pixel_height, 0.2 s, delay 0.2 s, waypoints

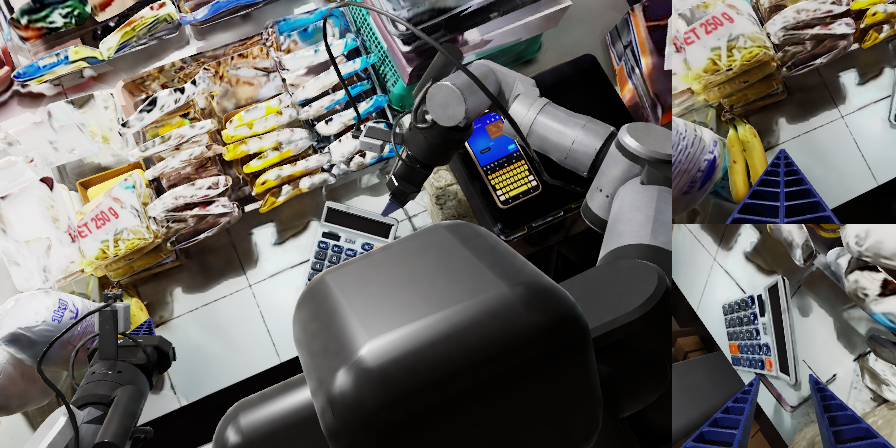R 95 1059 240, -41 83 -37, 33 51 79, 51. L -302 978 24, -1 79 61, 100 0 3, 0. Camera 1158, 0 98 19, 100 0 0

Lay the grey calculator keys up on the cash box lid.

R387205090499500500499 L149322181500500500500
